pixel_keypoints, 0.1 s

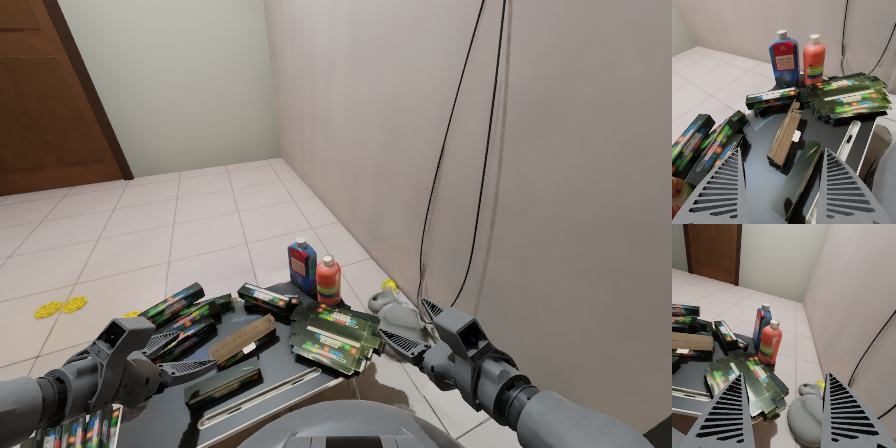R 143 196 563, -34 -11 93, 85 -46 26, 103. L -303 268 574, 26 19 95, 87 38 -31, 102. Base. Camera 713, 0 -84 -54

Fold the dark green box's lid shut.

R580671560522665536559609546 L306706567372721536343670551 B500500500
